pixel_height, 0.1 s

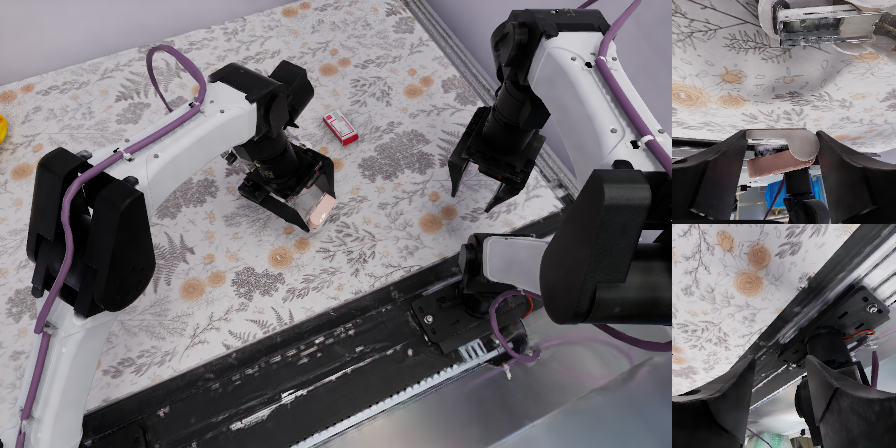R 201 560 352, 0 100 2, 87 1 -50, 49. L -36 642 373, 22 98 -4, 59 -10 80, 65. Camera 690, 0 88 47, 100 0 0

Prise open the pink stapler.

R475193130500500500501 L308222034488493502490
